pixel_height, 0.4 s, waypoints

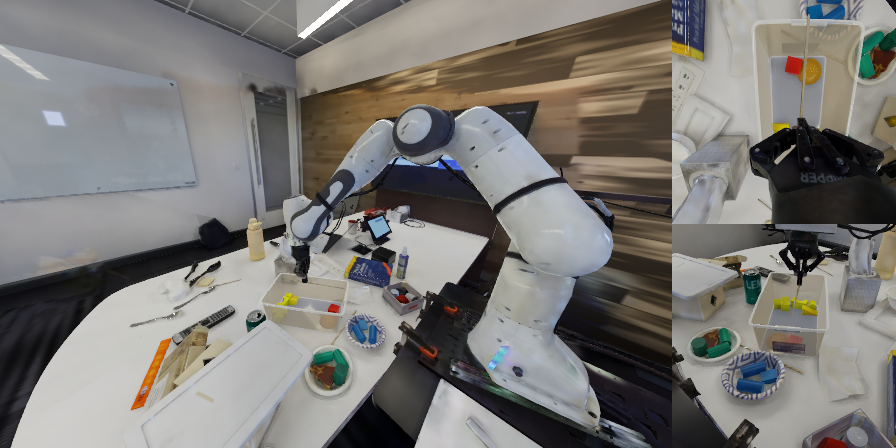R -111 493 671, 10 99 -4, -19 -2 -98, 3. Camera 649, 1 34 94, 100 -3 0

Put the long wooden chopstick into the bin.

R296289100502496498497
